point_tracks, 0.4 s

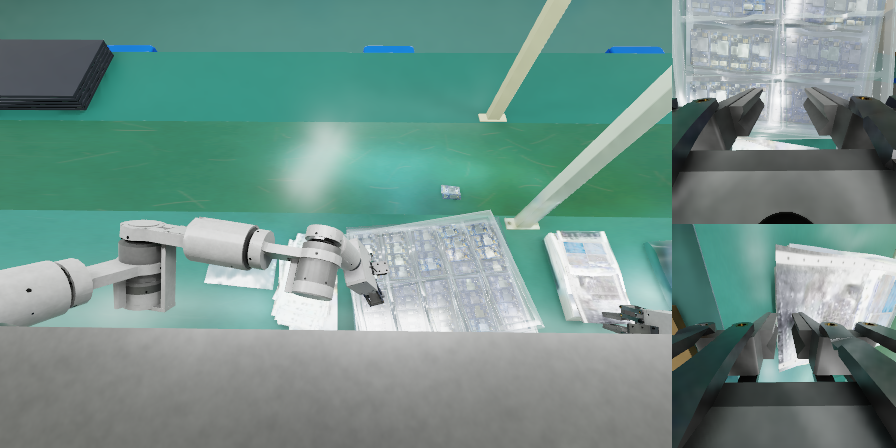R 691 243 803, 1 11 99, 3 -99 11, 16. L 100 148 791, 34 37 86, 17 88 -45, 46. Base. Camera 901, -1 -45 -89
0: (658.8, 331.8, 0.684)
1: (611.8, 328.4, 0.801)
2: (610.9, 313.6, 0.805)
10: (363.4, 272.0, 0.687)
11: (379.4, 296.8, 0.776)
12: (373.4, 271.1, 0.806)
base: (0.000, 0.000, 0.000)

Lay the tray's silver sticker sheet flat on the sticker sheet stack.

0: (665.3, 332.7, 0.670)
1: (616.3, 325.9, 0.788)
2: (615.8, 317.6, 0.790)
10: (363.4, 271.9, 0.687)
11: (379.4, 296.7, 0.776)
12: (373.4, 271.1, 0.805)
base: (0.000, 0.000, 0.002)
